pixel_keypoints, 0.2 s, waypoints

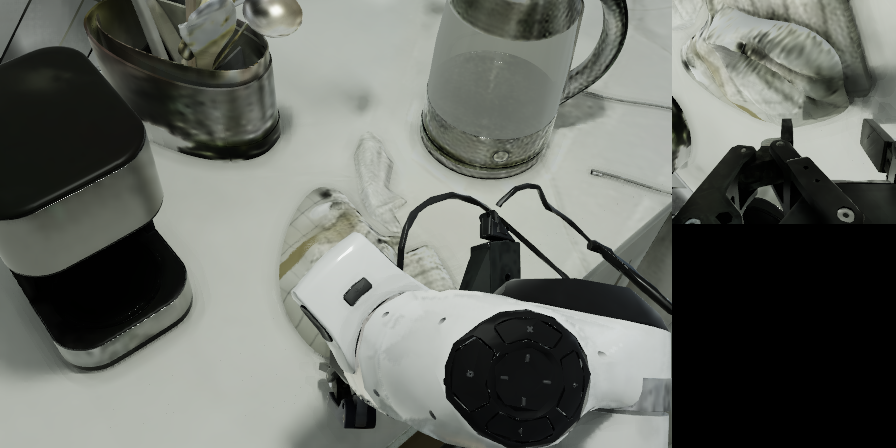R -3 105 688, -27 8 96, -5 99 -10, 51. Camera 661, 0 -61 -79

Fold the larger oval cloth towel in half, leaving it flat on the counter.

R525677522489610518485715519
